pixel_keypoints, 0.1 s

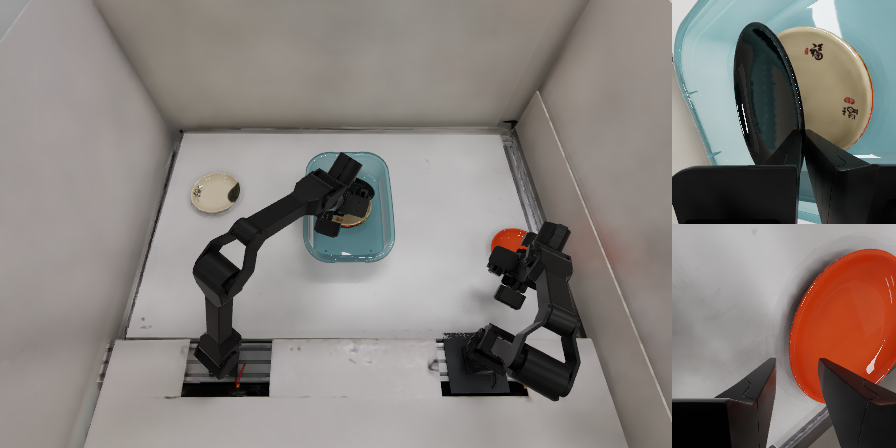R 469 125 955, 20 16 97, 48 -88 5, 26. L 13 -65 981, 19 -3 98, -29 95 9, 1. Camera 948, 0 -49 -87

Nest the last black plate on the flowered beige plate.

R690569515672586513681559513 L495469513503478511504471513
